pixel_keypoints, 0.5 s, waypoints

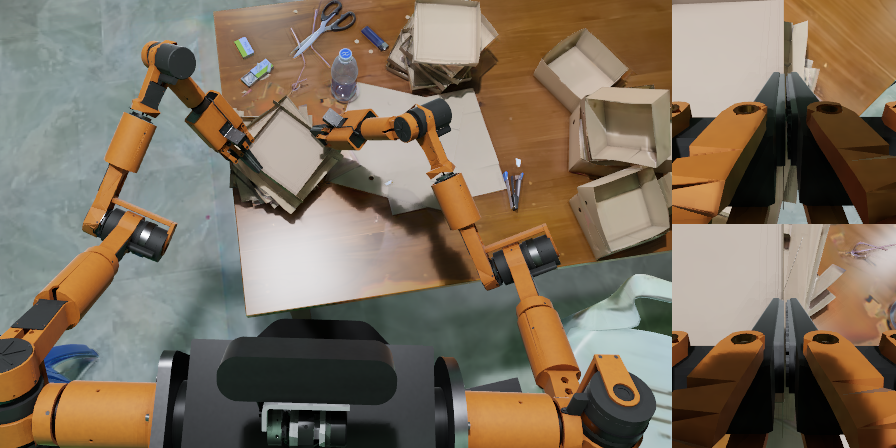R -41 -208 1330, -51 -12 85, 57 -79 23, 1. L -177 -127 1288, 44 53 73, -57 79 -23, 1. Camera 1337, 1 -29 -96

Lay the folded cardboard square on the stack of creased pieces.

R511359504480363504483357503 L389360504417416504421408503
